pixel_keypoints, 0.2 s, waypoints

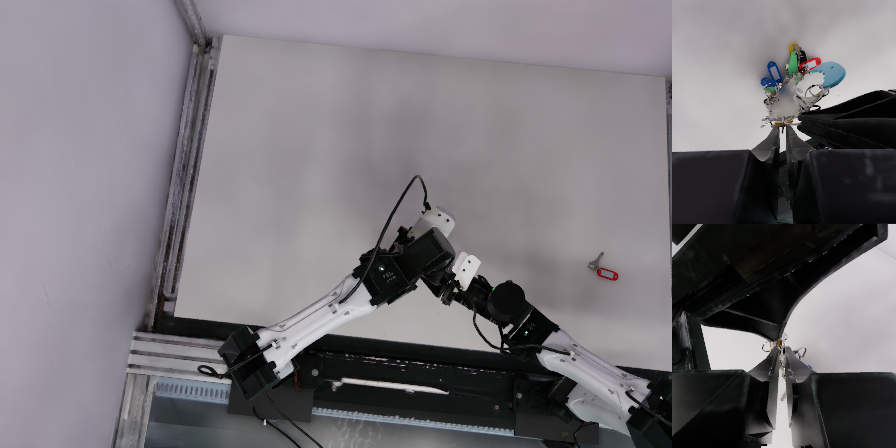R 162 85 1180, -84 -48 25, 53 -82 21, 1. L 133 73 1175, 28 -21 94, 82 56 -12, 3. Camera 1369, 0 -23 -97

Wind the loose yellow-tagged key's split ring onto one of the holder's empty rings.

R637613500580570500585560499 L554589499570565499562557499
